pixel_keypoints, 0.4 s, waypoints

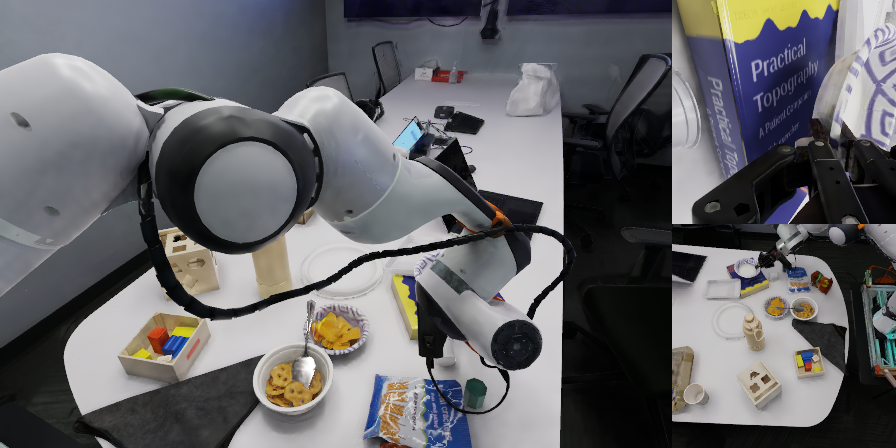R 256 164 814, 6 2 100, -2 -100 3, 13. Camera 677, -4 -85 -53

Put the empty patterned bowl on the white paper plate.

R610595515596599512594572513
